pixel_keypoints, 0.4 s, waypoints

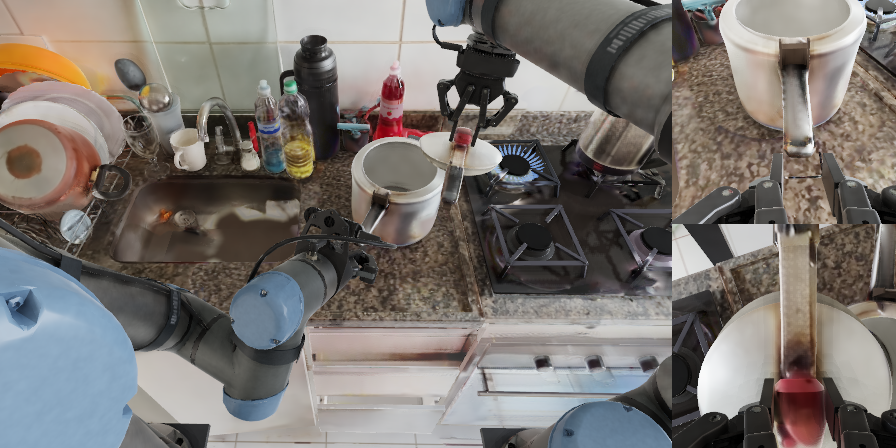R 231 -158 764, -11 82 57, -94 -27 20, 34. L 30 44 742, 36 -18 92, 90 34 -29, 28. Camera 761, -1 -64 -77

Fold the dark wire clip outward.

R637263505622366506612362499 L486581501525552499504540497
